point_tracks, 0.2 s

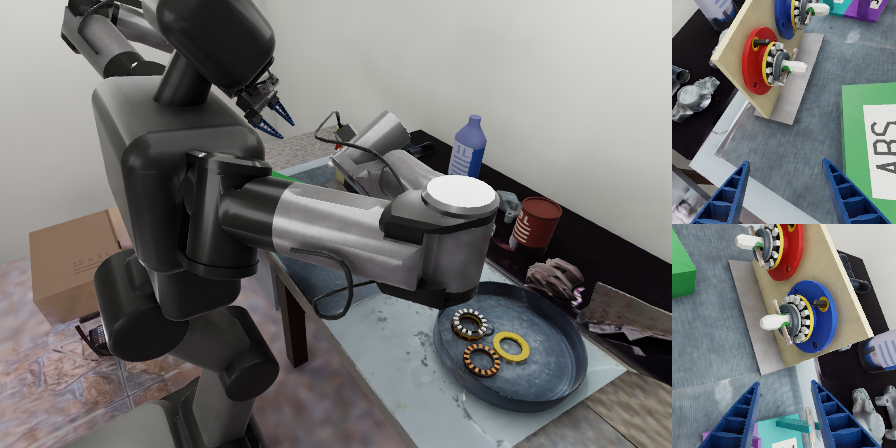R 87 -99 929, 10 6 99, 80 -60 -5, 40. L -142 -264 1120, 74 63 24, -44 72 -54, 56. Camera 659, 0 -79 -62
0: (373.4, 171.1, 0.810)
1: (363.5, 188.8, 0.931)
2: (384.6, 173.0, 0.928)
10: (250.8, 98.3, 1.091)
11: (277.7, 137.2, 1.100)
12: (291.7, 120.9, 1.141)

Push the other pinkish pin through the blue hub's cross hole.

0: (383.9, 173.5, 0.765)
1: (361.5, 187.2, 0.886)
2: (394.8, 173.9, 0.885)
10: (230.1, 84.2, 1.090)
11: (257.0, 123.4, 1.089)
12: (271.5, 108.1, 1.155)
